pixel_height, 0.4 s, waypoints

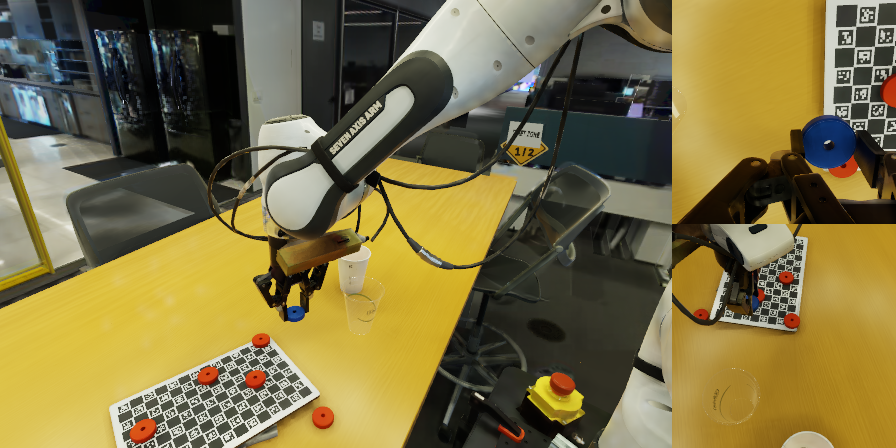R -60 431 532, 3 100 -1, -82 2 -57, 36. Camera 561, 2 43 90, 100 -4 0

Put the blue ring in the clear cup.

R364269155500497504464
